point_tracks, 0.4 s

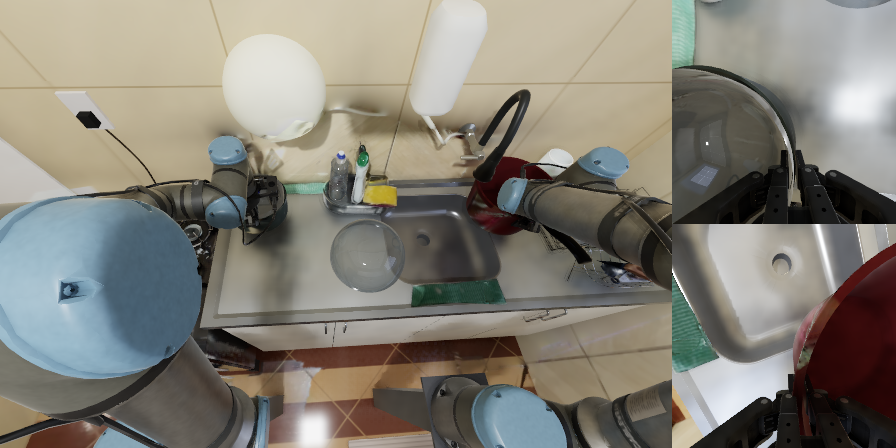R 571 -6 836, 1 39 92, 25 -89 37, 10. L -253 -11 841, -4 49 87, 18 86 -47, 10. Camera 852, 3 -52 -85
0: (544.2, 205.0, 0.725)
1: (517.1, 226.4, 0.830)
2: (517.1, 218.0, 0.842)
10: (246.5, 199.0, 0.737)
11: (256.4, 224.6, 0.834)
12: (256.0, 216.5, 0.849)

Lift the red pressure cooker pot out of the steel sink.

0: (544.1, 205.0, 0.726)
1: (517.0, 225.1, 0.833)
2: (517.0, 219.4, 0.840)
10: (166.5, 191.9, 0.625)
11: (188.2, 222.1, 0.723)
12: (189.3, 215.9, 0.733)
